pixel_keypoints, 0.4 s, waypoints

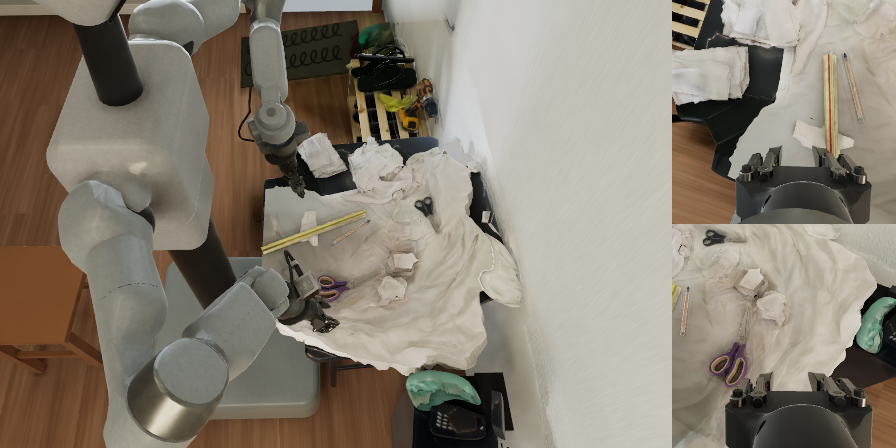R -8 212 1142, 41 27 87, 48 75 -46, 47. L -102 -94 1364, 16 46 87, 40 78 -49, 42. Camera 1239, 0 -53 -85

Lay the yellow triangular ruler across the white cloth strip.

R473627500489616501505656499 L453412499468461498459434501
